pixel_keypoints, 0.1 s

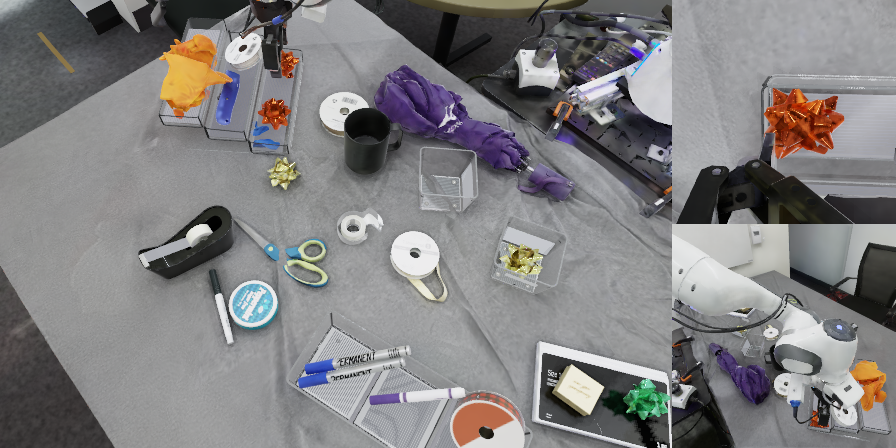R -115 -335 983, 0 44 90, -8 89 -44, 87. Camera 777, 0 -46 -89

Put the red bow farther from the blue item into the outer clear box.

R435181498445226500439287496
